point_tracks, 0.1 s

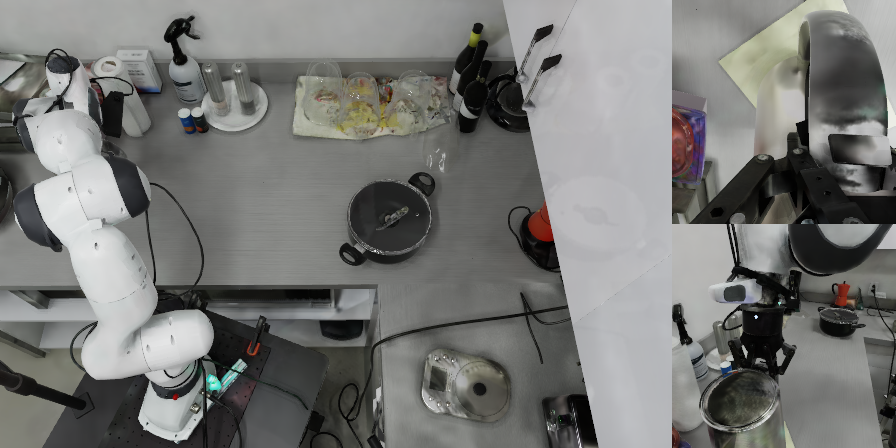R -679 -204 1487, -20 45 87, 10 89 -44, 39. Camera 1474, 0 -45 -89
0: (83.5, 124.3, 1.383)
1: (93.8, 142.1, 1.500)
2: (91.7, 159.5, 1.474)

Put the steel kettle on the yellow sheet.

0: (81.4, 129.2, 1.396)
1: (90.9, 152.8, 1.504)
2: (90.5, 158.8, 1.495)
